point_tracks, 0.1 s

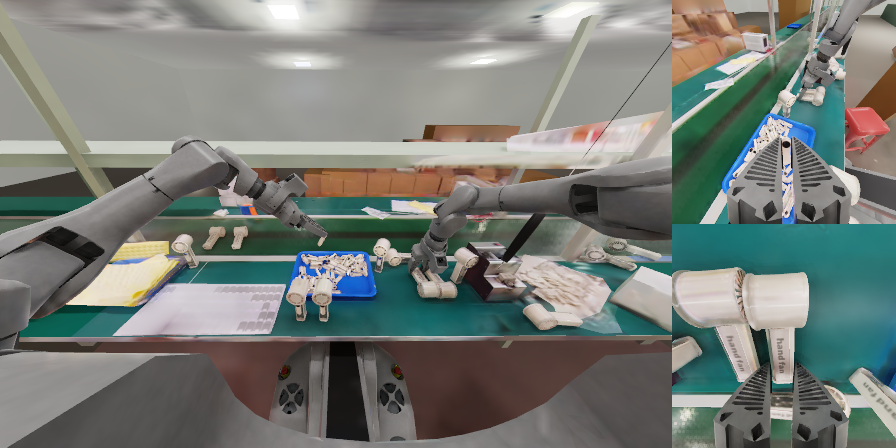R 345 205 814, 0 69 73, -100 0 -1, 39. L -47 28 641, 65 48 58, 38 46 -80, 16. Base. Camera 601, 0 -87 -50
0: (425.4, 255.7, 0.727)
1: (422.6, 271.3, 0.814)
2: (408.9, 271.3, 0.814)
10: (294.8, 214.0, 0.571)
11: (323.9, 234.8, 0.627)
12: (320.6, 229.6, 0.655)
base: (0.000, 0.000, 0.000)

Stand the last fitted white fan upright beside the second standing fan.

0: (425.4, 255.7, 0.727)
1: (418.0, 271.3, 0.814)
2: (413.4, 271.3, 0.814)
10: (294.7, 214.0, 0.571)
11: (323.1, 233.6, 0.633)
12: (321.2, 230.7, 0.649)
